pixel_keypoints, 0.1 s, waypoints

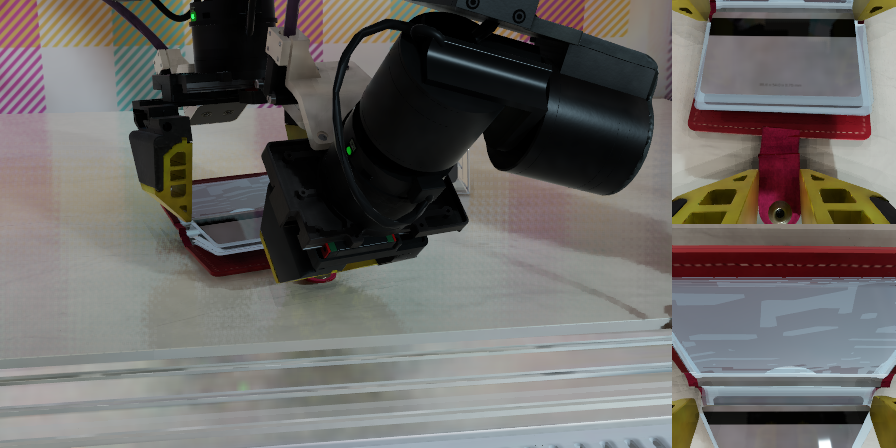R -62 -19 628, 6 98 20, 88 -14 45, 87. L -12 22 547, -35 49 80, 88 -13 46, 19. Camera 197, 0 -95 -30

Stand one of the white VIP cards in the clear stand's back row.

R392187509336459514467434506 L559394505494556494466563510
